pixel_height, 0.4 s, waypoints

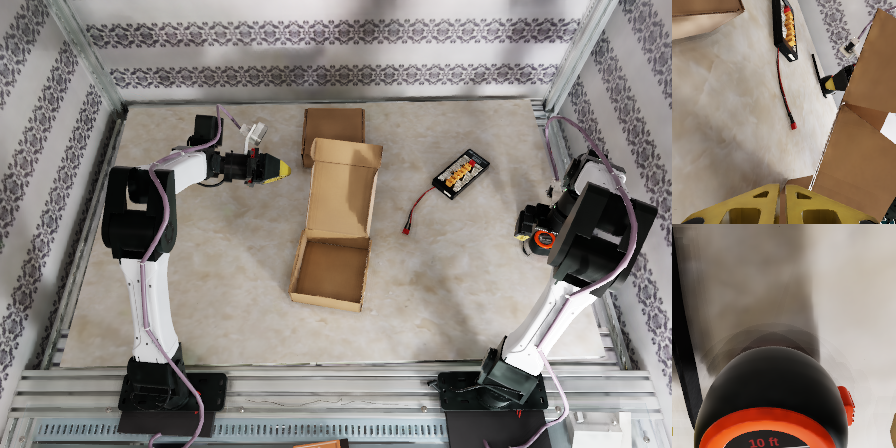R 447 936 492, 0 100 -2, 95 0 -30, 90. L -125 851 628, 96 26 7, 27 -88 -39, 0. Camera 966, -1 87 50, 100 2 0

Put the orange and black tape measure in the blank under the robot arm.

R546242028501501500480 L286172115500500500500
